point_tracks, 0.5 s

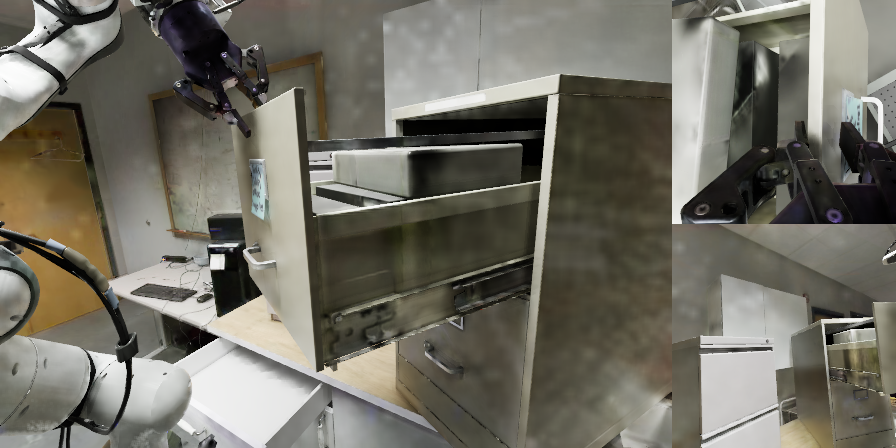R -113 -142 455, 57 82 7, -77 56 -29, 32. Camera 690, -5 -97 -23
0: (203.5, 48.3, 0.447)
1: (270.3, 113.4, 0.463)
2: (238.9, 130.8, 0.448)

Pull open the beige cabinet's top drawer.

0: (190.8, 50.3, 0.446)
1: (264.6, 109.4, 0.460)
2: (223.0, 134.3, 0.441)
